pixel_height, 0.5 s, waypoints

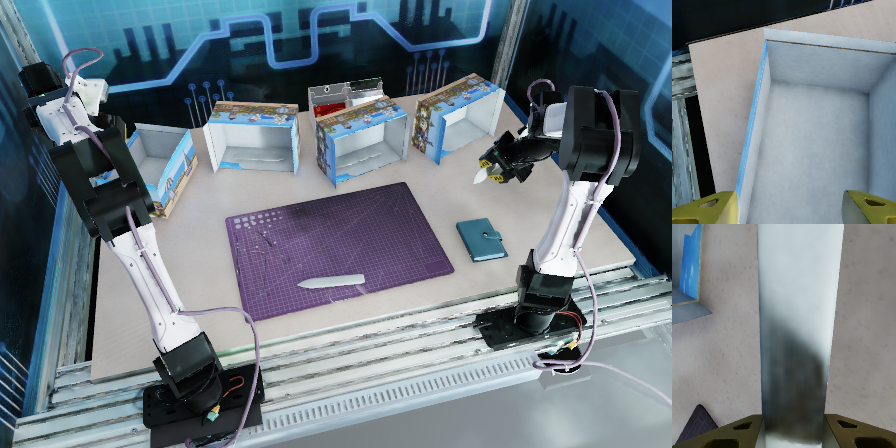R 343 789 908, -41 80 43, 65 59 -47, 22. L -478 655 871, 2 68 73, 100 0 -3, 42. Camera 856, 0 73 68, 100 1 0

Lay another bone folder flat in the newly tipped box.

R490155065515515520494 L106134202501501501501
